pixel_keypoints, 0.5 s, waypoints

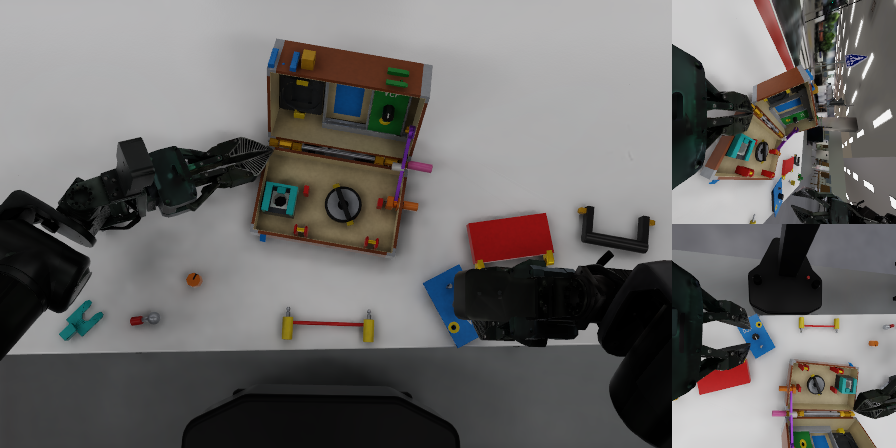R 189 107 766, -27 15 95, 5 -98 17, 30. L -103 -101 835, 86 -32 40, 40 90 -14, 0. Camera 843, 2 -17 -98

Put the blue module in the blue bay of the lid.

R684618530632650525633591526 L349439510429414513425396513
